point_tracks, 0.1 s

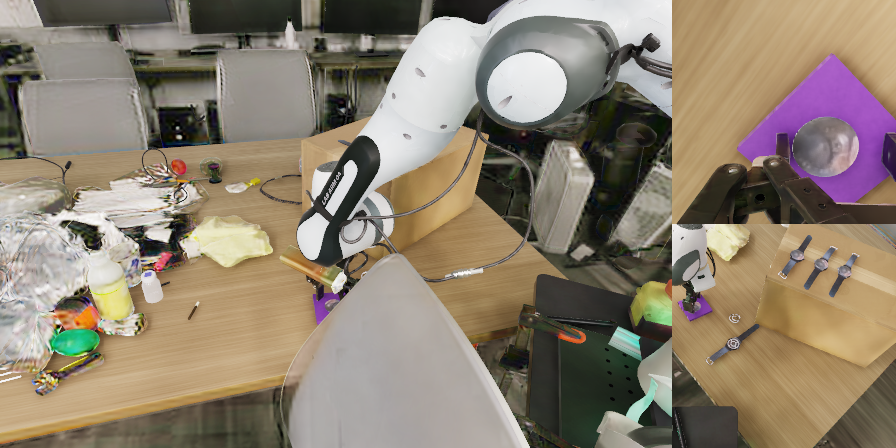R -9 180 959, -3 83 56, -81 -35 47, 59. Camera 700, 3 -83 -55
0: (333.2, 262.1, 0.891)
1: (346.1, 310.5, 0.940)
2: (318.2, 295.3, 0.978)

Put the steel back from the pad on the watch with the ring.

0: (333.2, 262.1, 0.892)
1: (338.8, 306.6, 0.950)
2: (325.0, 299.0, 0.968)
